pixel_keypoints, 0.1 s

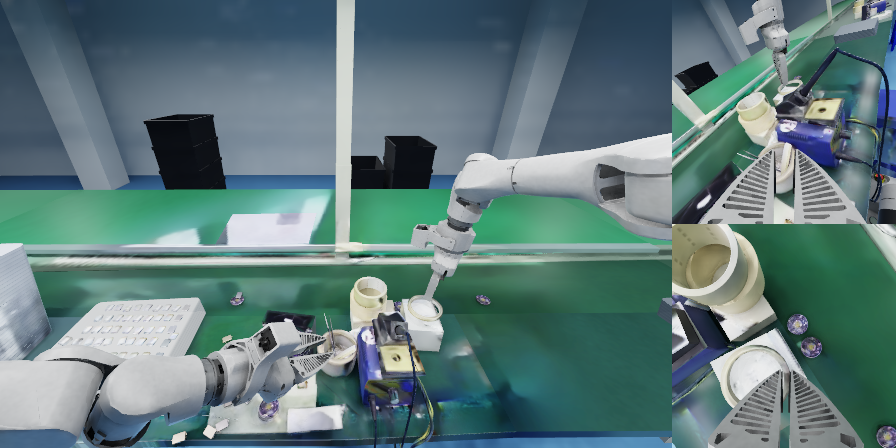R 269 205 783, -11 85 52, 53 -39 75, 8. L -26 260 564, 61 18 77, 51 66 -56, 24. Base. Camera 652, 0 -89 -46

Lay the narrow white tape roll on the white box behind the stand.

R605560503591611507594605499 L443704500494703497481670503 B500500500
